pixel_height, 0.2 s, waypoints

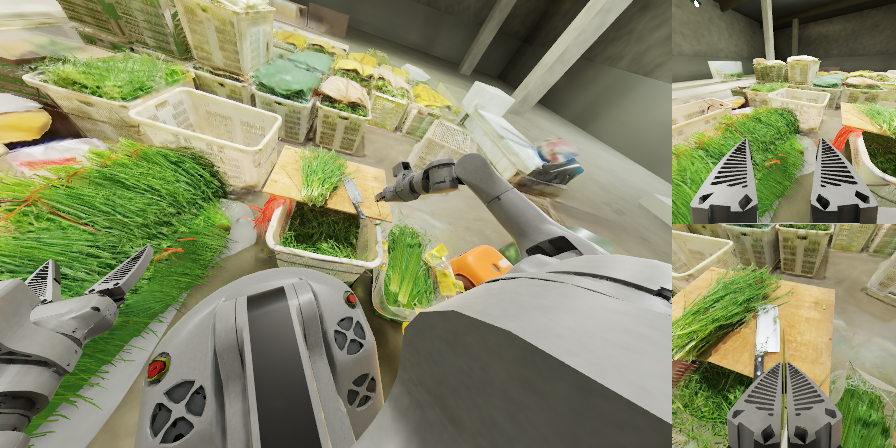R 304 523 594, -13 83 54, 97 0 22, 4. L -362 414 173, -37 36 86, 92 2 39, 119. Base. Head -25 54. Camera 960, 17 76 62, 98 -22 0

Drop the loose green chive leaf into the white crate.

R370205431503488501496 L104258546500500500499 B500500500
